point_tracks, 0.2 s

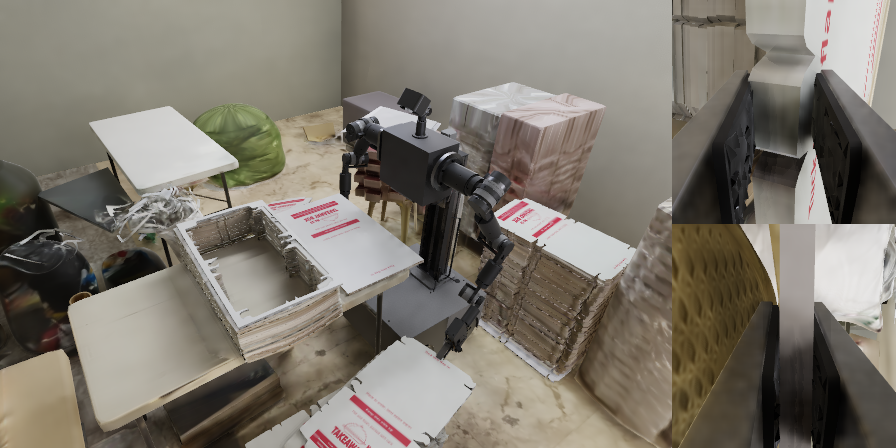R -236 -13 2495, -96 27 6, -27 -83 -50, 7. L 428 546 1804, -64 70 -31, -28 -59 -75, 18. Camera 1198, 0 -83 -56
0: (314.6, 215.9, 2.488)
1: (295.1, 223.7, 2.501)
2: (293.6, 219.8, 2.488)
10: (456.6, 334.6, 1.842)
11: (439.8, 355.6, 1.790)
12: (440.7, 359.0, 1.819)

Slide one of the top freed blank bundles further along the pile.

0: (314.6, 216.4, 2.489)
1: (295.9, 225.8, 2.510)
2: (293.4, 220.2, 2.490)
10: (456.8, 334.6, 1.841)
11: (439.4, 353.7, 1.775)
12: (441.3, 360.6, 1.833)
